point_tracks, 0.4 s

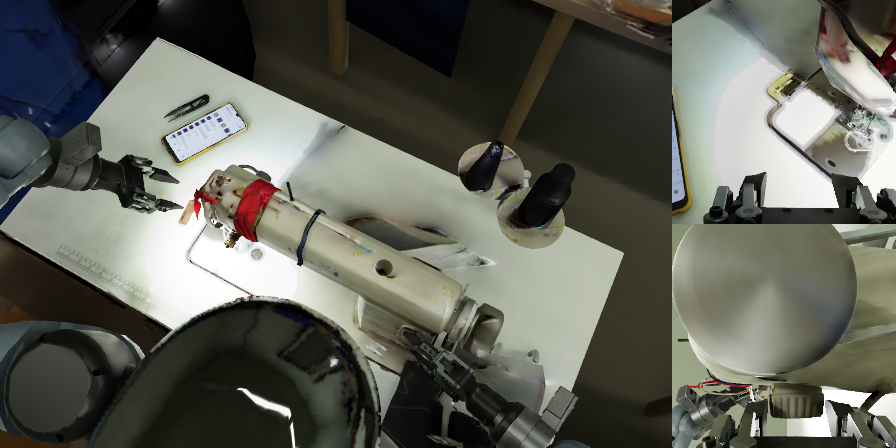R 116 184 969, -72 -56 41, 14 47 87, 43. L -292 -55 1130, 60 18 78, 24 89 -39, 51. Camera 1089, 0 -40 -91
0: (472.0, 392.8, 0.919)
1: (409.4, 334.9, 0.941)
2: (410.8, 347.2, 0.997)
10: (119.0, 178.7, 1.037)
11: (179.2, 211.4, 1.116)
12: (173.9, 177.3, 1.144)

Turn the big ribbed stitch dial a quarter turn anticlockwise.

0: (469.9, 386.7, 0.892)
1: (405.5, 335.3, 0.951)
2: (413.7, 347.3, 0.985)
10: (118.9, 178.7, 1.037)
11: (179.1, 211.4, 1.116)
12: (173.8, 177.3, 1.144)
